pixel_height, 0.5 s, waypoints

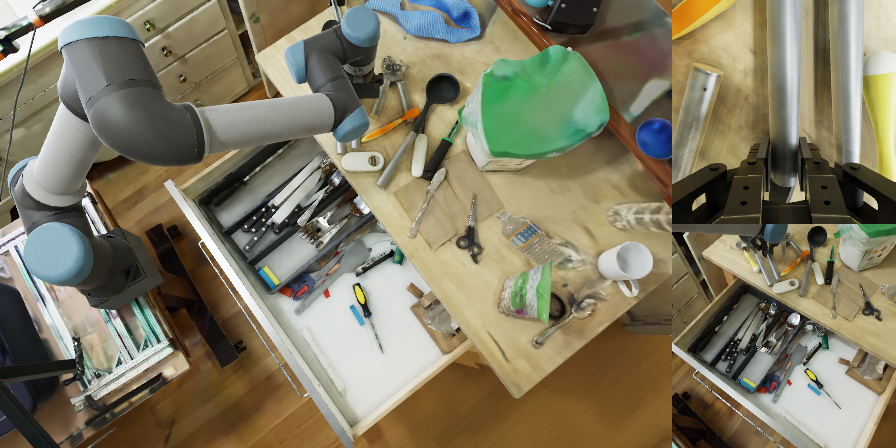R 46 1161 577, -1 100 0, -100 -1 -2, 17. Camera 1410, 0 98 21, 100 0 0

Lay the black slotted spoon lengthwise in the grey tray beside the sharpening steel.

R361091263500510499483
